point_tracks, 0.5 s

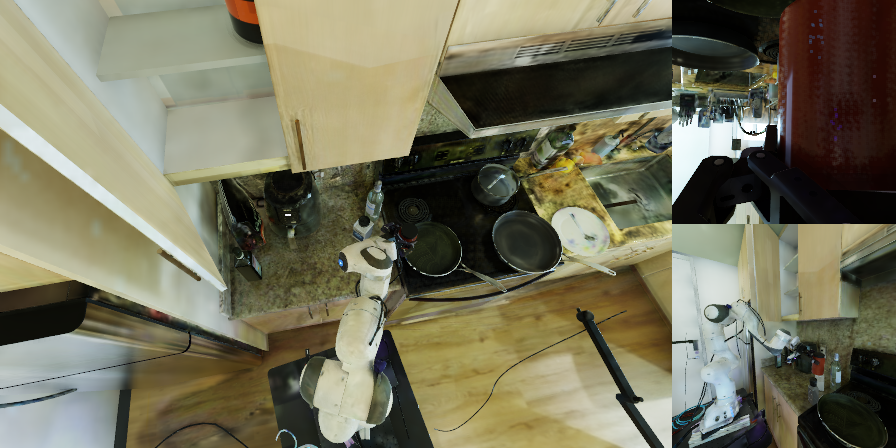R 290 41 1235, 78 -24 58, -53 -76 39, 73. Camera 1446, 0 -44 -90
0: (388.5, 242.6, 1.165)
1: (416.3, 243.5, 1.217)
2: (401.9, 225.4, 1.253)

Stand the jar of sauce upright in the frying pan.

0: (410.4, 245.7, 1.229)
1: (433.3, 241.4, 1.286)
2: (425.0, 231.6, 1.306)
